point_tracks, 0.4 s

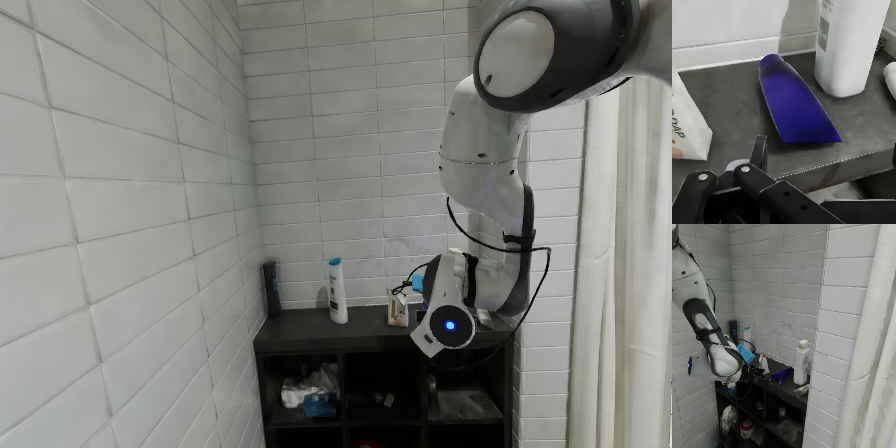R 311 265 771, 33 25 91, 94 -2 -34, 88. Camera 740, -7 -99 -13
0: (445.9, 319.1, 0.662)
1: (424.5, 314.6, 0.790)
2: (465.2, 318.2, 0.753)

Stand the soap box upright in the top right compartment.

0: (419.7, 319.9, 0.670)
1: (400.8, 314.0, 0.798)
2: (439.8, 316.8, 0.766)
